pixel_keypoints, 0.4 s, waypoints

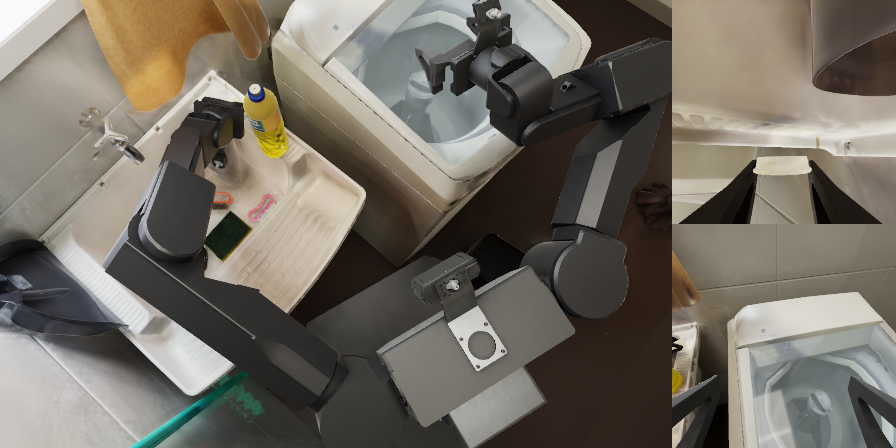R 180 -303 689, -48 -68 56, 85 -53 9, 99. L -228 -260 937, 14 -54 83, -98 -18 5, 39. Base. Camera 1127, 0 -25 -97

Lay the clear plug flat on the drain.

R660277500 L357411445361387460385384462 B500500499
